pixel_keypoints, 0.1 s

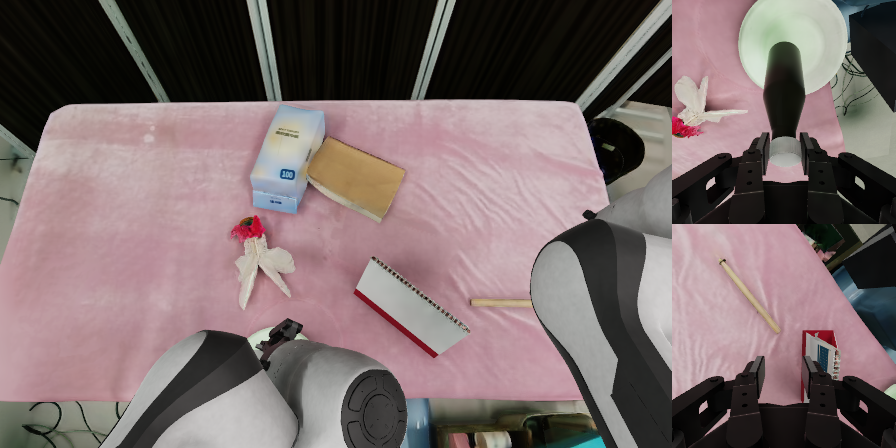R 299 82 564, -1 37 93, -63 72 -29, 34. L -115 205 606, -45 17 88, -36 87 -35, 27. Camera 847, 1 -37 -93

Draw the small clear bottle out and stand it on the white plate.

R765550499721567498703608501 L458735507425722510430702494
